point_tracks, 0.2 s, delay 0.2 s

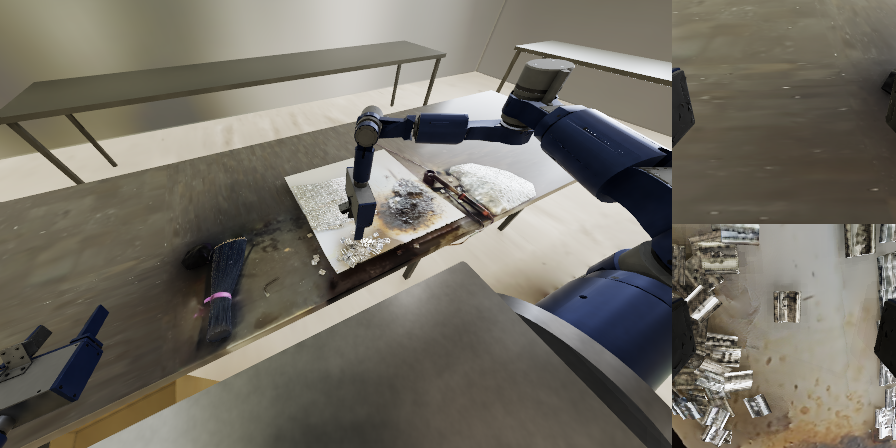R 61 5 687, -1 64 77, -16 -76 63, 83. L -530 200 430, -40 -42 82, 91 -31 28, 86. Base. Head -25 50. Camera 594, 0 -64 -76
0: (358.6, 198.3, 0.595)
1: (358.8, 238.5, 0.655)
2: (351.7, 214.0, 0.720)
10: (24.6, 385.7, 0.332)
11: (103.9, 312.5, 0.445)
12: (37.6, 335.9, 0.415)
base: (0.000, 0.000, 0.000)
head: (-0.436, 0.871)

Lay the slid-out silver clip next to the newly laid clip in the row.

0: (357.8, 199.7, 0.601)
1: (357.4, 237.0, 0.666)
2: (351.8, 217.1, 0.719)
10: (24.8, 385.7, 0.332)
11: (103.9, 312.5, 0.445)
12: (37.6, 336.0, 0.415)
